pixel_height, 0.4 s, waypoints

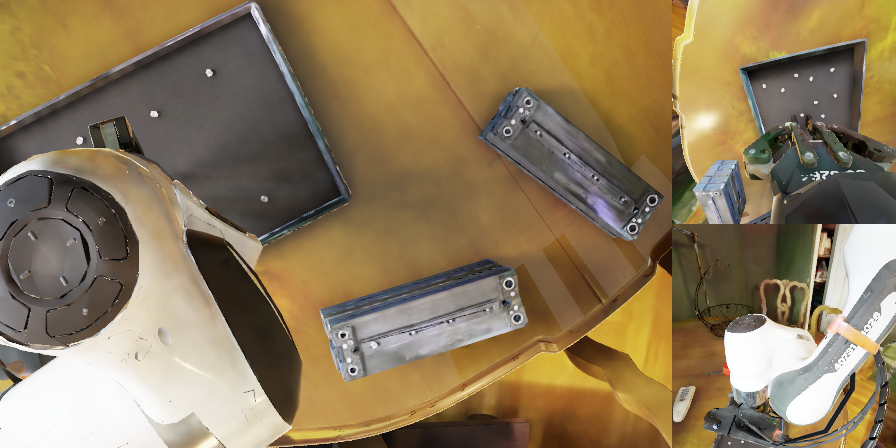R -63 647 -40, 0 100 1, -27 -1 96, 22. Camera 681, 15 98 -9, 99 -15 0

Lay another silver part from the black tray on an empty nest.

R143195018499501500499
